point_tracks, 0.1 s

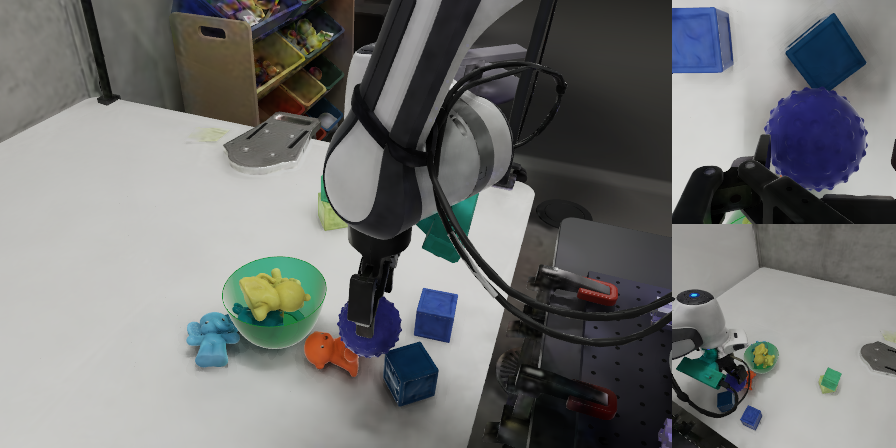R 51 114 724, 0 83 56, -34 52 -78, 87. Camera 640, 0 -81 -59
0: (379.4, 236.3, 0.658)
1: (386.2, 286.7, 0.766)
2: (362.8, 340.6, 0.682)

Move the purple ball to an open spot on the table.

0: (375.7, 258.1, 0.681)
1: (382.6, 300.9, 0.792)
2: (359.7, 356.7, 0.710)
